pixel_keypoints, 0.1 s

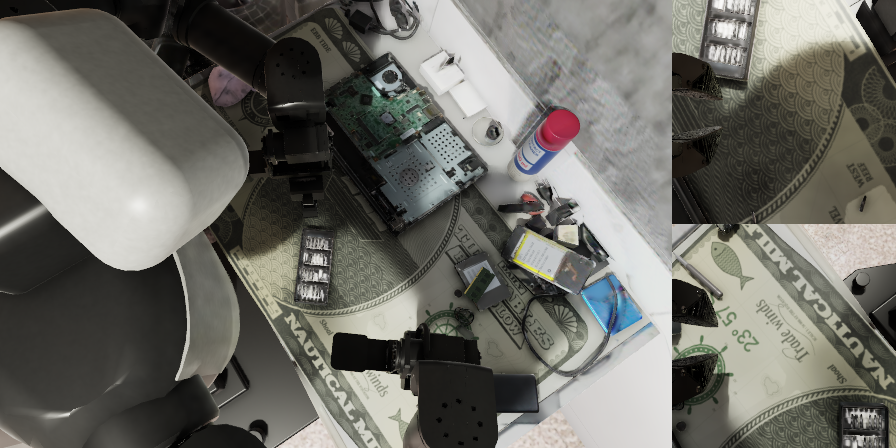R 122 230 827, 0 28 96, 10 -96 27, 27. L -50 -44 960, 0 28 96, -7 -96 28, 27. Camera 964, 0 -28 -96

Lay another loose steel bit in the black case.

R584705500572726501574687499 L462383523466407519469436521
